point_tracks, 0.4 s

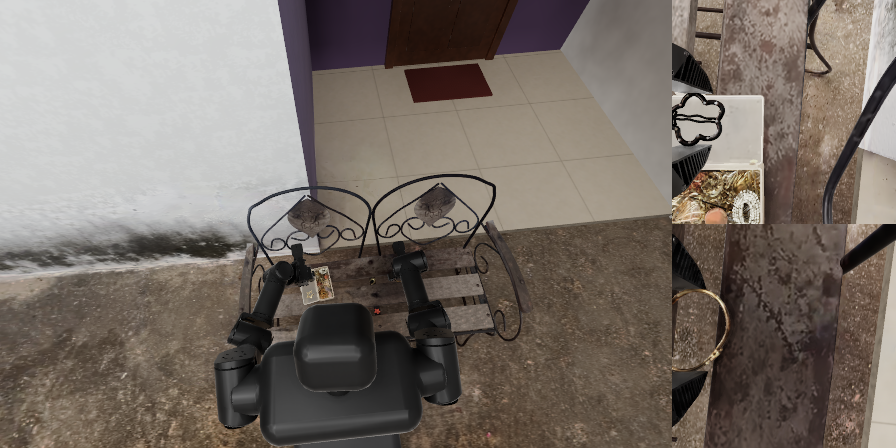R 296 249 1522, 0 34 94, 98 -21 8, 64. L -144 257 1467, -2 33 94, 98 -18 8, 43. Camera 1477, -2 -45 -89
0: (403.7, 271.5, 1.409)
1: (390.1, 278.5, 1.519)
2: (407.1, 274.6, 1.525)
10: (302.3, 275.5, 1.354)
11: (311.3, 279.0, 1.470)
12: (297.6, 281.7, 1.464)

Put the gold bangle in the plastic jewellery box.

0: (403.3, 271.2, 1.409)
1: (393.6, 277.2, 1.520)
2: (402.4, 275.3, 1.523)
10: (305.7, 275.7, 1.375)
11: (316.2, 278.8, 1.491)
12: (299.5, 282.4, 1.485)
